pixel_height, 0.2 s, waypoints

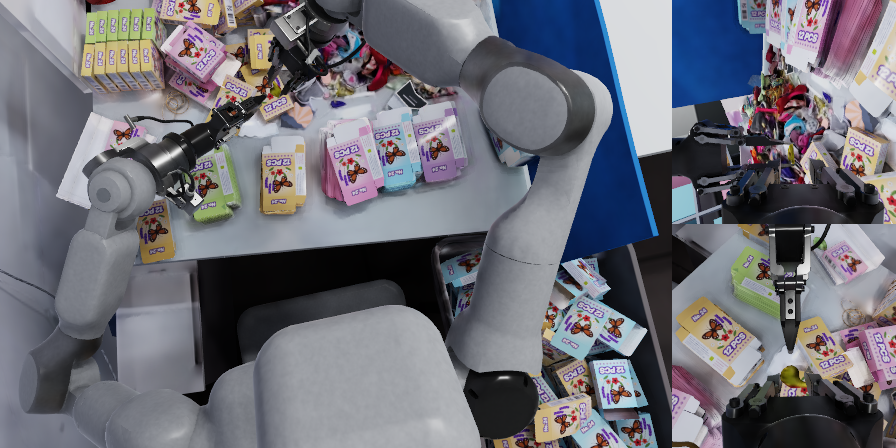R -108 989 428, -40 90 -16, -65 -16 74, 27. L -137 983 399, 65 42 64, -41 90 -17, 29. Camera 1145, 0 98 18, 100 0 0

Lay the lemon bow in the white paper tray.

R276088156500500500495 L262100161500500500500
